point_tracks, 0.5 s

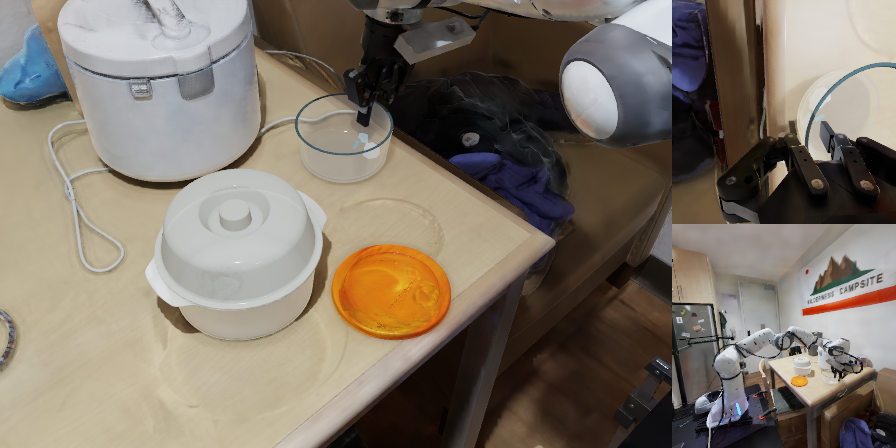R 57 -172 1151, -13 77 62, -72 36 -59, 36. Camera 758, 0 -70 -72
0: (385.5, 44.6, 1.076)
1: (384.4, 110.3, 1.167)
2: (360.0, 119.7, 1.134)

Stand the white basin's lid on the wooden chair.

0: (386.3, 43.0, 1.074)
1: (385.2, 109.0, 1.165)
2: (360.8, 118.4, 1.132)
